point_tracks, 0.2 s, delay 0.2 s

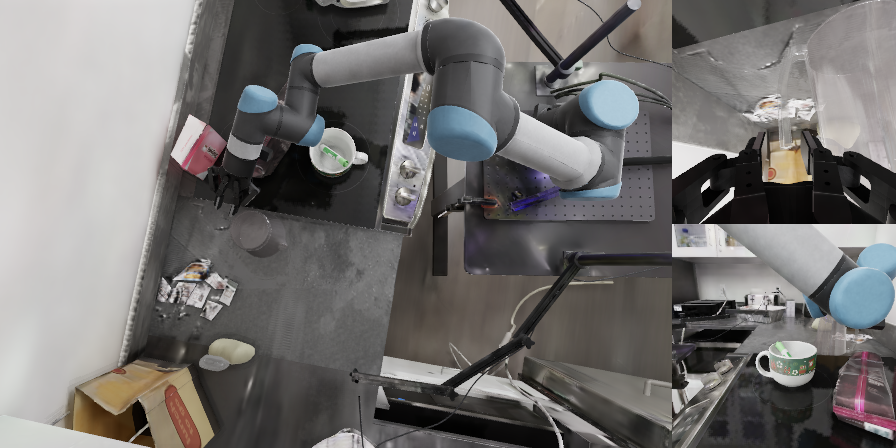R -271 -46 1072, -37 78 50, 89 45 -5, 31. Camera 1186, 0 -9 -100
0: (239.1, 164.3, 1.012)
1: (217.5, 200.9, 1.073)
2: (235.6, 210.2, 1.071)

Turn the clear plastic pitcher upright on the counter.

0: (238.6, 169.6, 1.024)
1: (217.0, 205.1, 1.085)
2: (234.8, 214.4, 1.083)
